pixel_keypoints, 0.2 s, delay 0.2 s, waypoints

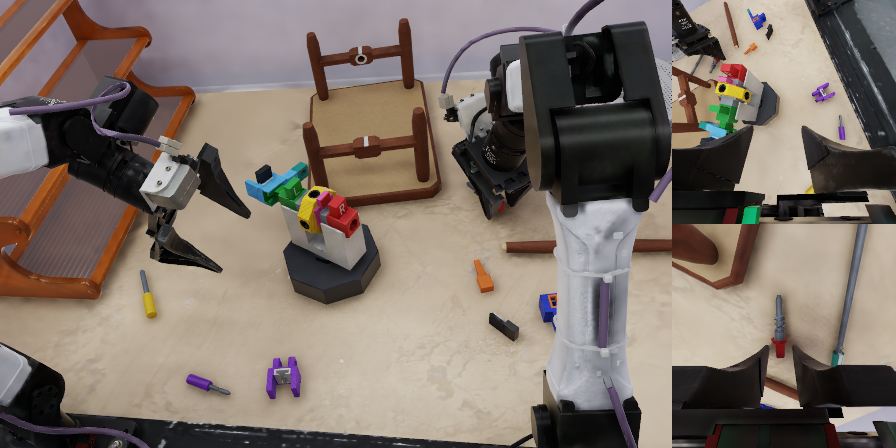R 242 -32 919, -5 40 92, 86 -45 24, 36. L -134 16 770, 88 46 15, -38 85 -38, 77. Camera 701, -16 -67 -73

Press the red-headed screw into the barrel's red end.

R686412501654475505665466496 L305453500375572498411469501
